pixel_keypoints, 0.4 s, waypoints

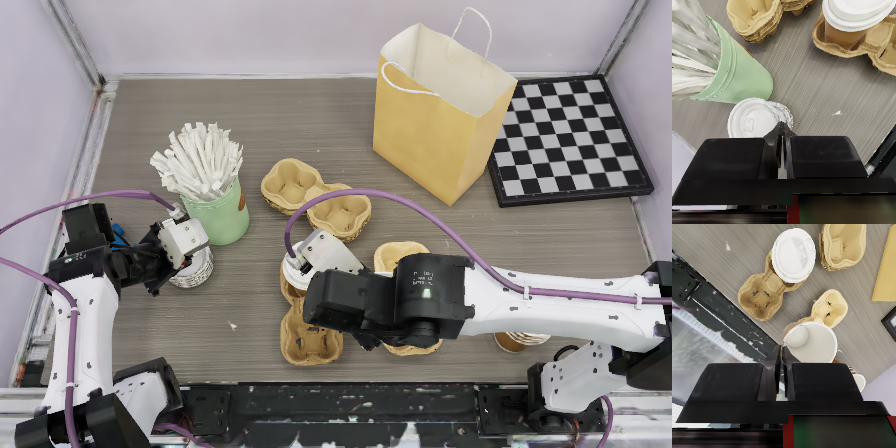R 35 130 779, -29 1 96, 68 -70 21, 4. L -251 61 927, 58 -15 80, 50 84 -20, 2. Camera 951, -1 -49 -87

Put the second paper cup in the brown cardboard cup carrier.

R482683543452668533459652532 L289578500354561501350548500
